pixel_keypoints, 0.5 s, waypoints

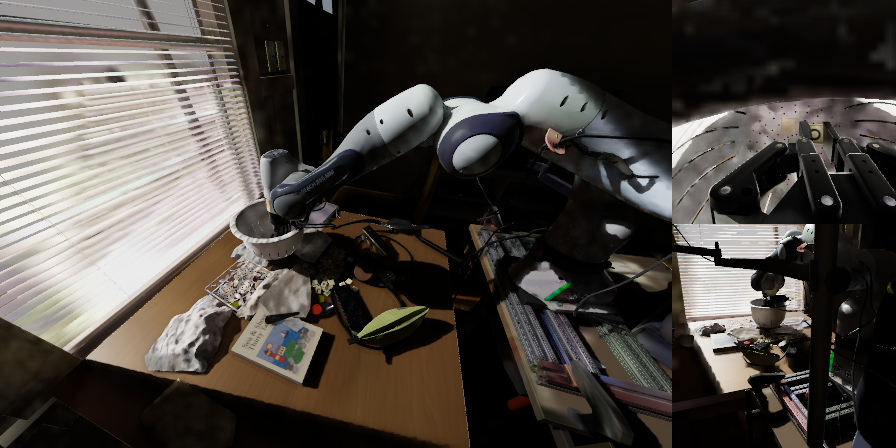R -195 73 779, -9 76 64, -25 60 -76, 18. Camera 601, 1 -78 -63

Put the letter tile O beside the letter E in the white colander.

R445496512448529503446534521
